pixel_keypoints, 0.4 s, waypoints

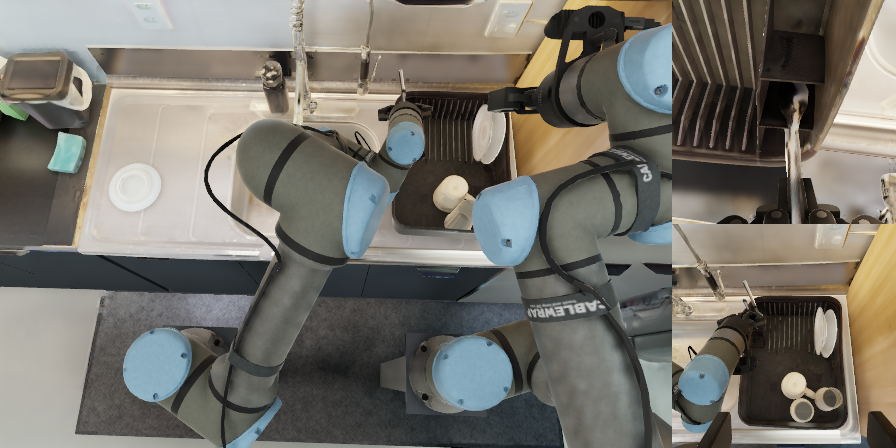R 288 -176 694, 1 -16 99, 100 3 0, 88. L 175 -302 1188, 11 -46 88, -99 3 14, 9. Camera 1204, -1 -31 -95

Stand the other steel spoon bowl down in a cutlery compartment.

L569346506564328505571327506
